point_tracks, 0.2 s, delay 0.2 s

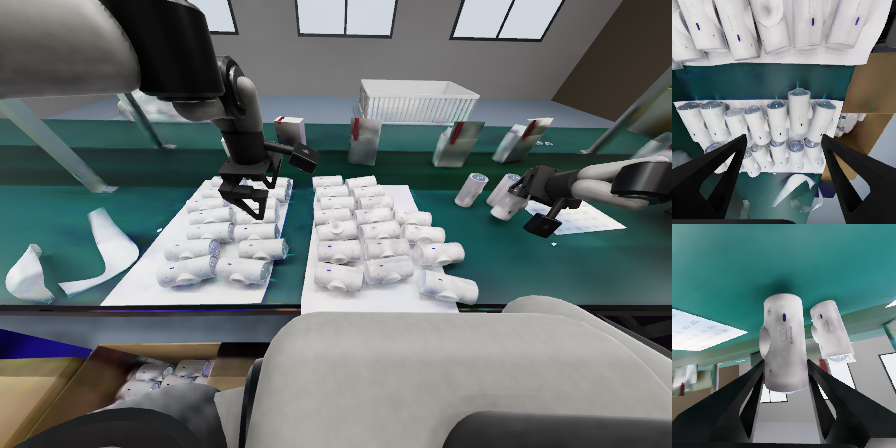R 482 -82 486, 12 -4 99, -93 -35 9, 48. L -141 -50 372, -3 67 74, -1 74 -67, 89. Base. Camera 390, 2 -69 -72
0: (576.0, 184.6, 0.367)
1: (536.2, 196.7, 0.483)
2: (509.1, 187.8, 0.489)
10: (244.6, 137.3, 0.283)
11: (256.5, 218.5, 0.336)
12: (271.3, 182.2, 0.409)
base: (0.000, 0.000, 0.000)

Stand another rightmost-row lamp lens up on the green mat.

0: (570.1, 195.3, 0.378)
1: (524.5, 196.8, 0.495)
2: (514.5, 195.0, 0.498)
10: (244.8, 137.4, 0.283)
11: (256.5, 218.6, 0.336)
12: (271.3, 182.2, 0.409)
base: (0.000, 0.000, 0.001)
